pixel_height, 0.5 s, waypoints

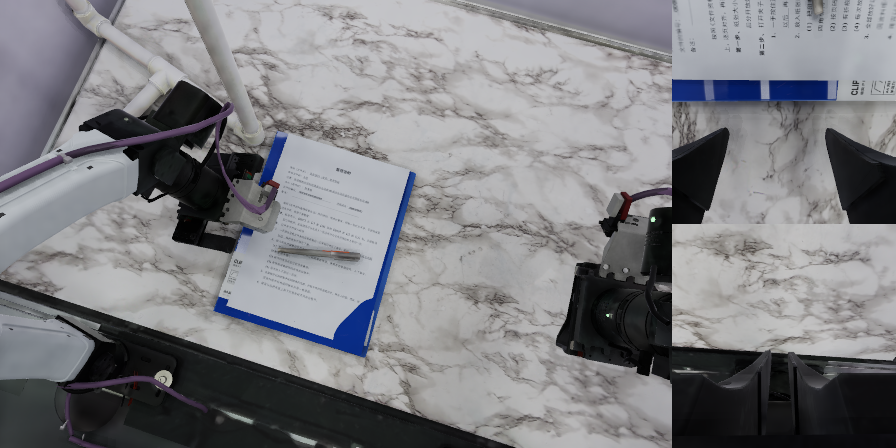R 289 587 5, 3 99 16, 98 -1 -18, 18. L -167 710 193, 43 89 -13, -28 -1 -96, 90. Camera 748, 0 97 24, 100 0 0

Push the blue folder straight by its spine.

R573337161500500500499 L231213040498501495501
